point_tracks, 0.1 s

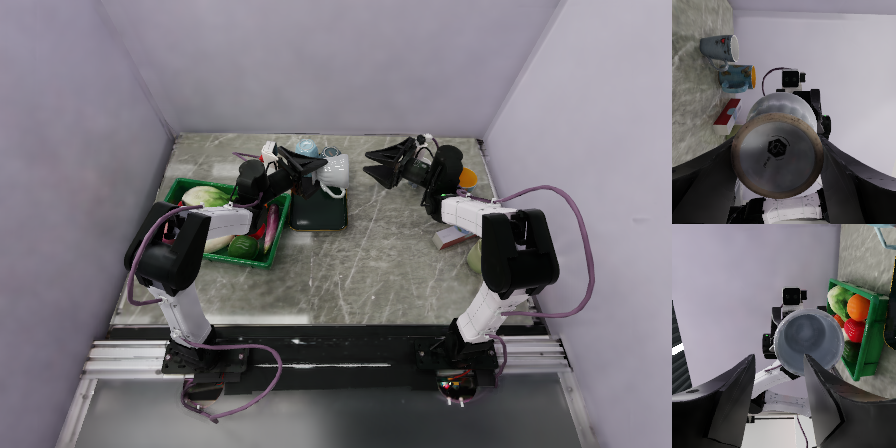R 87 -160 803, -83 -48 28, -2 53 85, 49. L -38 -139 828, 77 -53 35, 2 -53 -85, 73. Camera 863, 2 -51 -86
0: (413.5, 181.6, 0.769)
1: (372.3, 150.6, 0.773)
2: (369.2, 169.9, 0.832)
10: (283.1, 193.5, 0.785)
11: (321.1, 158.0, 0.788)
12: (321.6, 182.0, 0.867)

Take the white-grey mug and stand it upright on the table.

0: (412.0, 180.9, 0.769)
1: (370.7, 150.1, 0.773)
2: (367.8, 169.6, 0.832)
10: (283.7, 194.0, 0.786)
11: (321.6, 164.2, 0.808)
12: (321.8, 177.6, 0.851)
